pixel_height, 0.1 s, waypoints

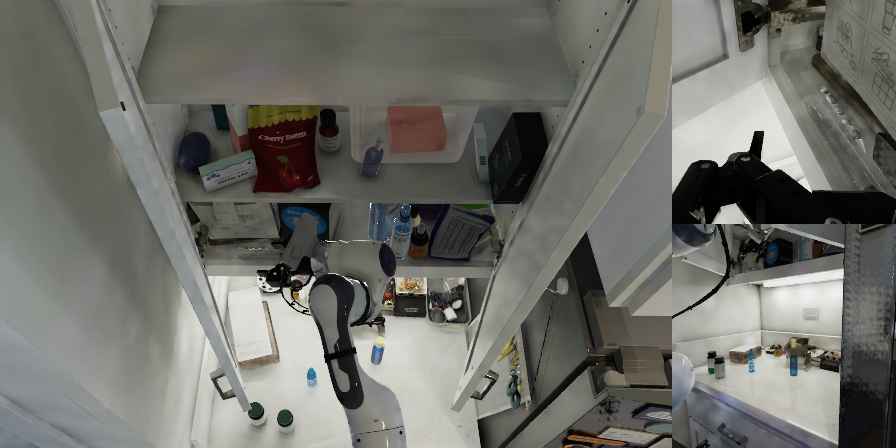R -160 1152 682, -81 50 30, 35 0 94, 80. Camera 1744, 1 83 56, 100 -1 0

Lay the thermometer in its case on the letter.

R265256580501500500501
